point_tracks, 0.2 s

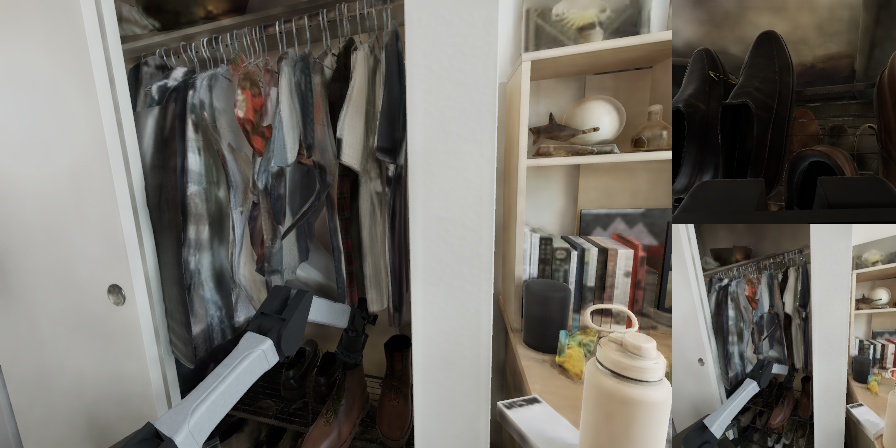R 27 434 976, -3 65 76, 92 31 -23, 6. Camera 492, -6 -98 -18
0: (347.1, 353.9, 0.885)
1: (340.9, 365.8, 0.979)
2: (348.9, 369.4, 0.973)

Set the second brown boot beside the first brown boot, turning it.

0: (353.5, 344.4, 0.892)
1: (348.1, 355.4, 0.990)
2: (354.5, 357.3, 0.987)
